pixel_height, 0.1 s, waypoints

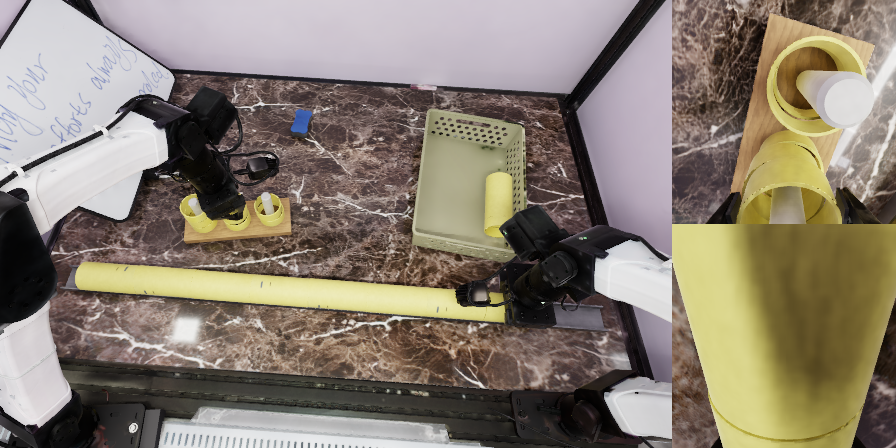R 328 694 186, 1 100 -1, 7 1 100, 51. L -185 648 374, 17 98 6, 41 -2 -91, 52. Camera 724, 2 89 46, 100 -2 0

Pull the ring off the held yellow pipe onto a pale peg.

R509308031501500501514 L232204076500500501521
